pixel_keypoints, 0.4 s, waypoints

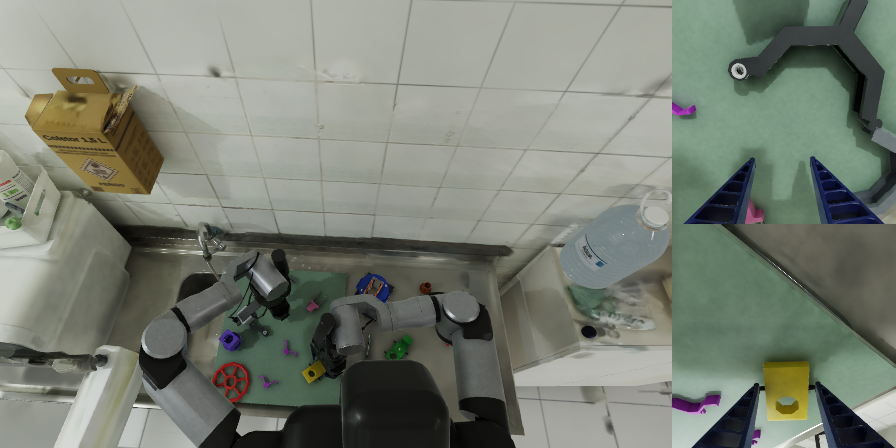R -45 416 1064, -20 60 77, 59 70 -39, 49. L -178 264 1130, -4 53 85, -59 -70 41, 48. Camera 1170, -1 -48 -88

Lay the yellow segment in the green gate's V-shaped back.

R491694510477697511491730508 L439606500437612502450642498
